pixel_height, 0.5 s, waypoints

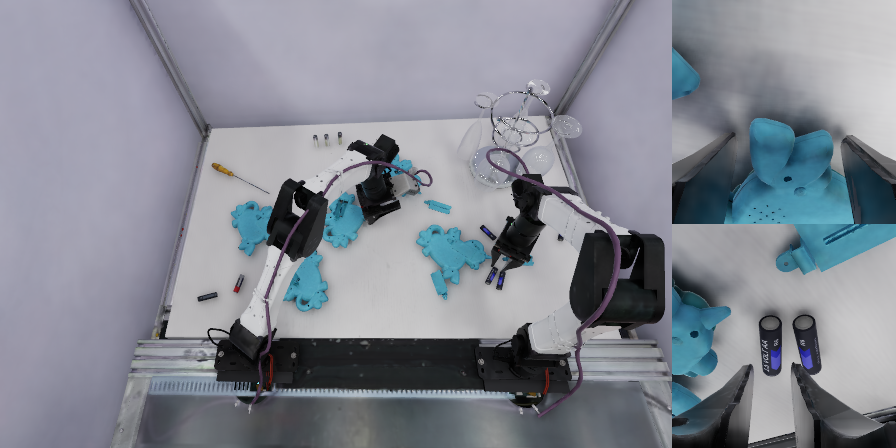R 354 887 369, 0 100 0, 82 0 -58, 22. L 38 915 551, 22 97 3, 20 -2 -98, 61. Camera 934, -6 87 49, 100 6 0

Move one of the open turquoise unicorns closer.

R500263046500500500501 L370211021500500500501
